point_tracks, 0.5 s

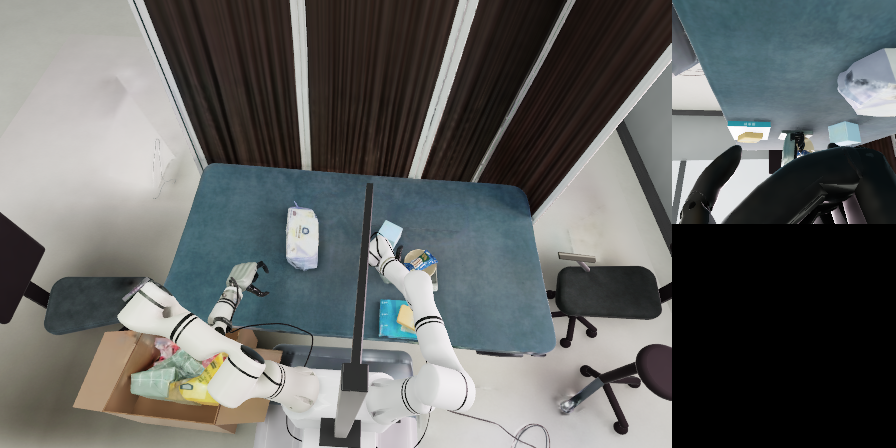R 247 127 1475, 65 -56 51, 30 81 50, 101, tips -37 70 136, -50 155 140, -42 81 86, -56 78 70, -70 82 52. L -229 192 1321, 76 27 59, -9 -86 50, 68, tips 16 81 130, 35 138 146, 30 83 81, 46 89 70, 65 85 63. Camera 1376, 2 -53 -85
0: (384.1, 279.2, 1.414)
1: (399.8, 245.6, 1.445)
2: (407.0, 270.9, 1.506)
3: (-0.037, 0.070, 0.136)
4: (-0.050, 0.155, 0.140)
5: (-0.042, 0.081, 0.086)
6: (-0.056, 0.078, 0.070)
7: (-0.070, 0.082, 0.052)
10: (232.8, 275.5, 1.250)
11: (266.2, 270.1, 1.343)
12: (266.2, 295.2, 1.299)
13: (0.016, 0.081, 0.130)
14: (0.035, 0.138, 0.146)
15: (0.030, 0.083, 0.081)
16: (0.046, 0.089, 0.070)
17: (0.065, 0.085, 0.063)

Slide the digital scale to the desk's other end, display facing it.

0: (385.9, 279.2, 1.414)
1: (401.8, 245.8, 1.445)
2: (408.8, 271.0, 1.505)
10: (232.9, 275.5, 1.250)
11: (266.3, 270.5, 1.342)
12: (266.3, 294.9, 1.299)
13: (0.016, 0.081, 0.131)
